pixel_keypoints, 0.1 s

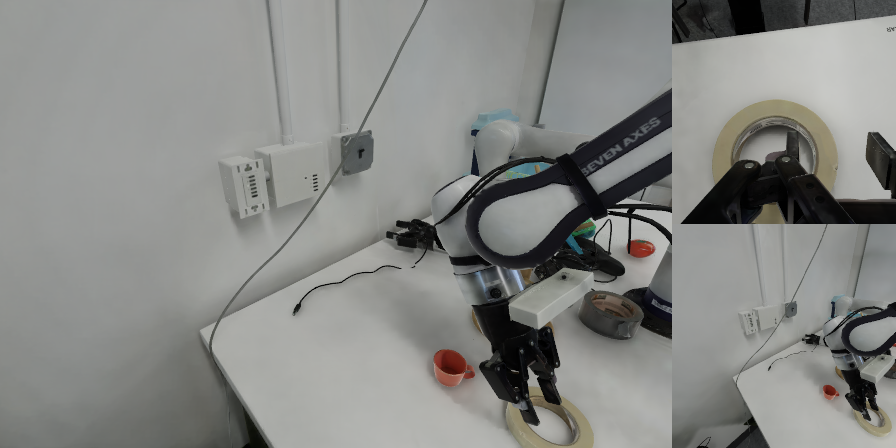R 297 263 474, 35 93 -9, -85 28 -45, 51. Camera 547, -4 -89 -45

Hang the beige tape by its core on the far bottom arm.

R671657492716763485689797492
